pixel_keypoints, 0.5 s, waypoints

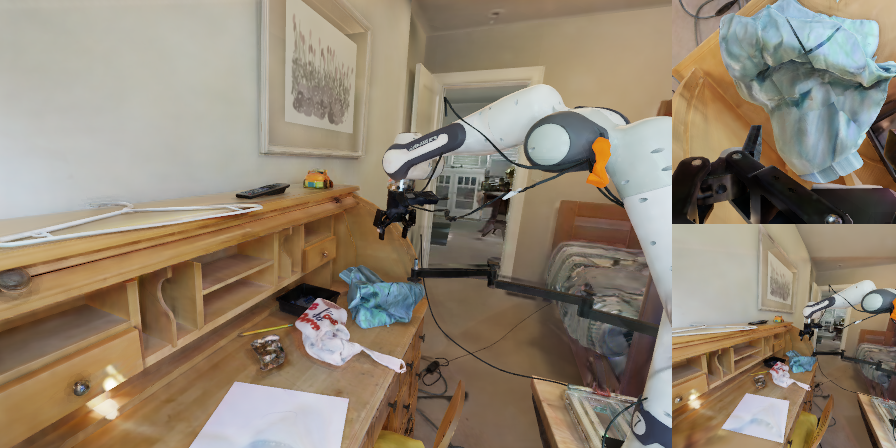R 190 51 1096, -9 95 29, -90 5 -44, 84. Camera 550, 3 -98 -21

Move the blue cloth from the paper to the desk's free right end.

R563470491571521491546524492
